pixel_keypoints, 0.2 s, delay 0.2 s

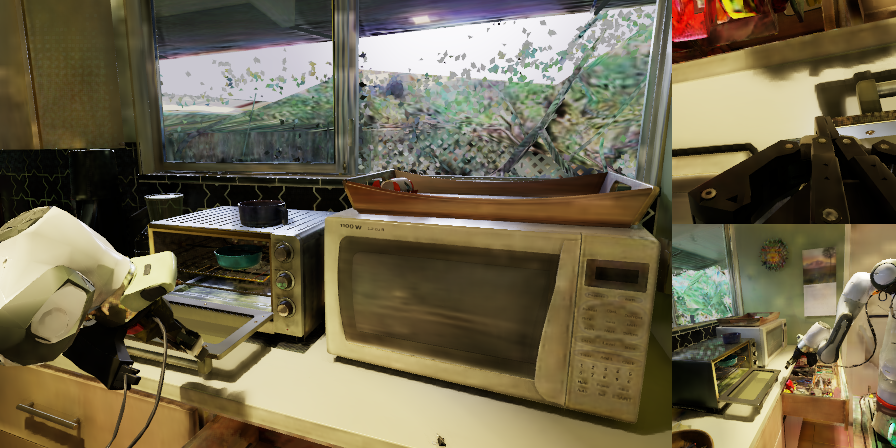R -231 219 719, 39 65 65, -79 -13 60, 1. Camera 438, -1 -98 -19

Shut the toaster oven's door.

R323676511369729512363726506
